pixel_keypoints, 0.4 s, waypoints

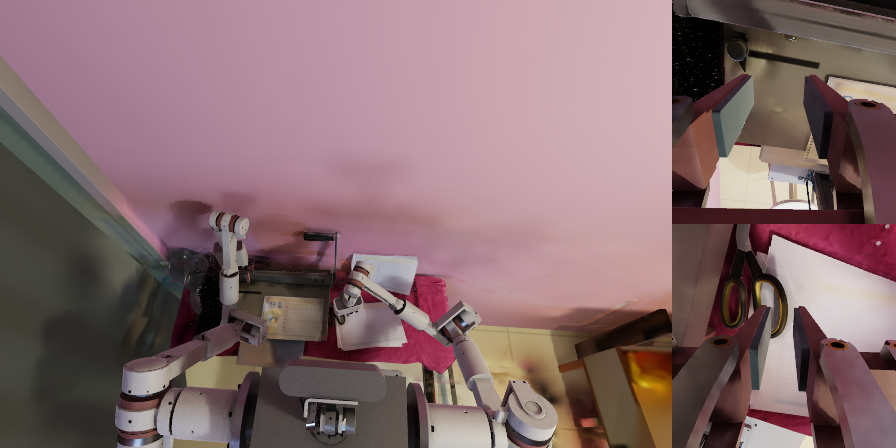R 29 313 1274, -5 42 91, 96 -24 16, 15. L -314 184 1219, 1 62 78, 99 -9 6, 34. Camera 1323, 1 -49 -87

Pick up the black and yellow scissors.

R511628527502641524514635525 L398554501416582501396585501
